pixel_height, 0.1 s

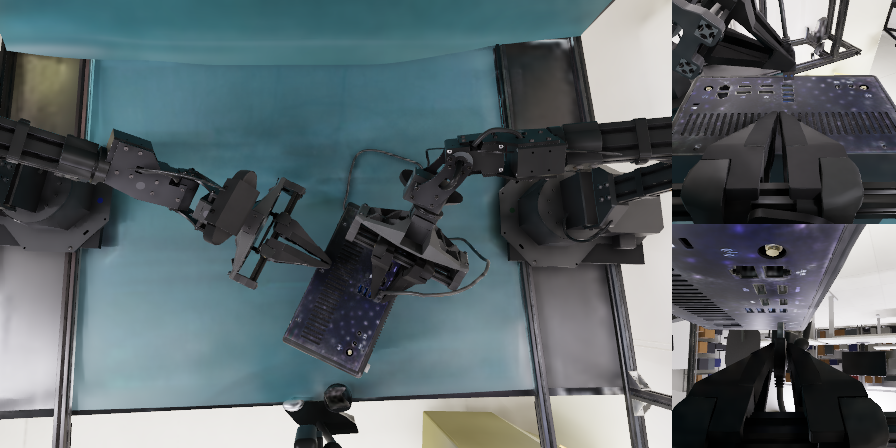R 86 572 11, -35 62 -71, 90 1 -44, 7. L 7 579 53, 89 14 -43, -44 0 -90, 0. Camera 815, 4 98 18, 100 -4 0

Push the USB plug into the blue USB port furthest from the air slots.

R381292235499500499493 L323261237500500500500
